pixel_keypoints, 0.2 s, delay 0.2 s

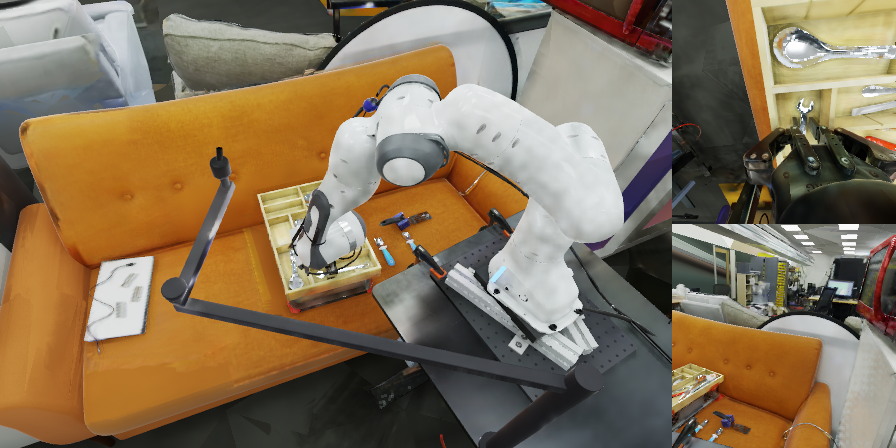R -19 149 1325, 3 67 74, -22 -72 66, 24. Camera 1265, 0 -63 -78

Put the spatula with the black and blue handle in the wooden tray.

R492528488496571492493559487
